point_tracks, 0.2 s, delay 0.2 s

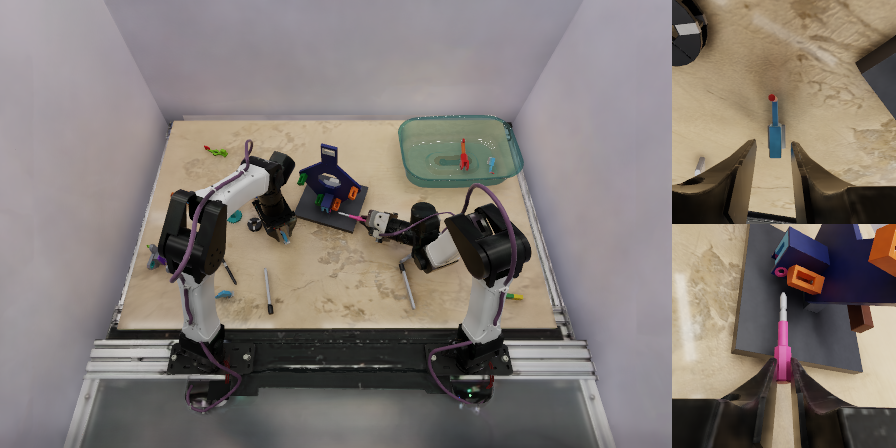R 76 -11 1045, -87 -27 40, 28 -96 -5, 13. L -147 26 1034, -2 46 89, 88 -41 23, 29. Camera 954, 0 -48 -87
0: (404.7, 232.3, 0.997)
1: (361.9, 225.8, 1.046)
2: (365.2, 214.5, 1.044)
10: (277.2, 212.3, 0.927)
11: (290.5, 229.9, 1.039)
12: (274.0, 237.4, 1.028)

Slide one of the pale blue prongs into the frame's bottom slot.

0: (404.7, 232.3, 0.997)
1: (362.5, 223.6, 1.045)
2: (364.6, 216.7, 1.045)
10: (278.2, 212.8, 0.939)
11: (291.1, 230.8, 1.051)
12: (275.3, 238.1, 1.039)
